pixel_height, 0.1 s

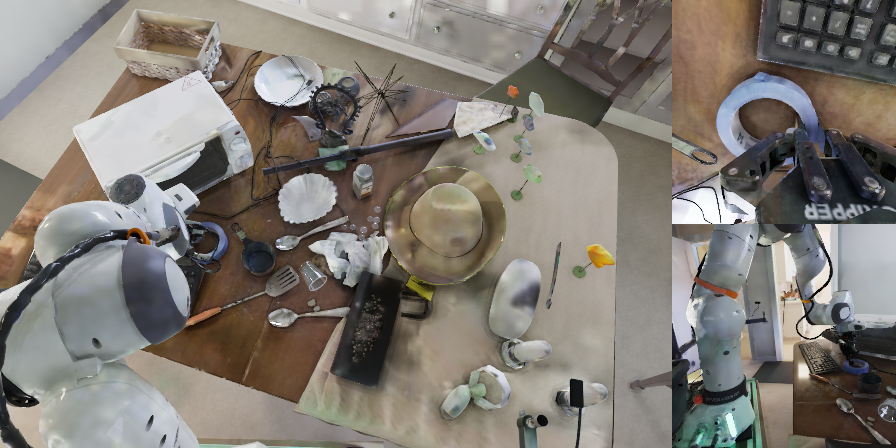R -384 1018 472, 1 99 15, -100 0 2, 18. Camera 1038, 0 89 46, 100 0 0

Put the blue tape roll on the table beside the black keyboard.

R188241016499500500482
